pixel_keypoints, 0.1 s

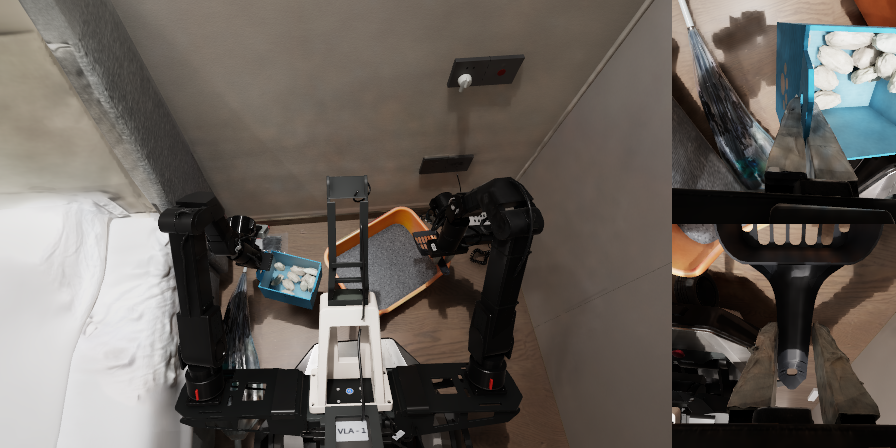R 307 108 1138, -2 61 79, 99 -12 11, 23. L -221 124 1205, 25 29 92, 95 13 -30, 3. Camera 1447, 0 -45 -89

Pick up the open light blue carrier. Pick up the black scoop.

R622518520609553521615551519 L408556520427569519423569517
